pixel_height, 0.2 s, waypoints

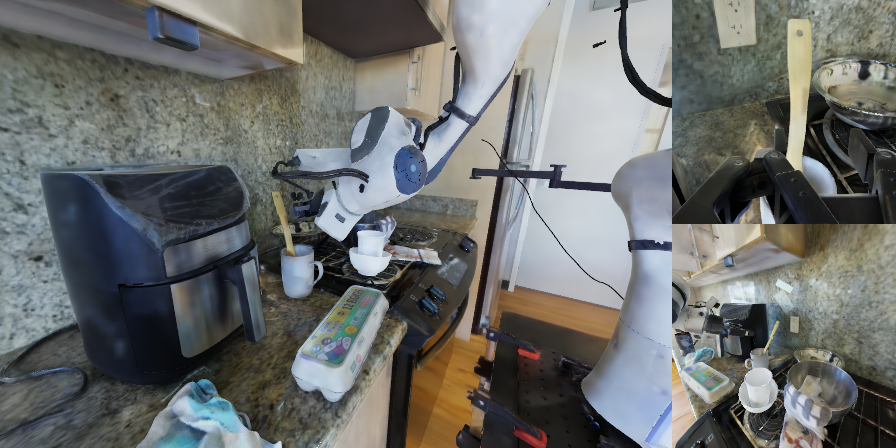R -79 150 658, -55 36 75, 80 -2 60, 50. Camera 385, 0 26 97, 100 -1 0

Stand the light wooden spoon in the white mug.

done
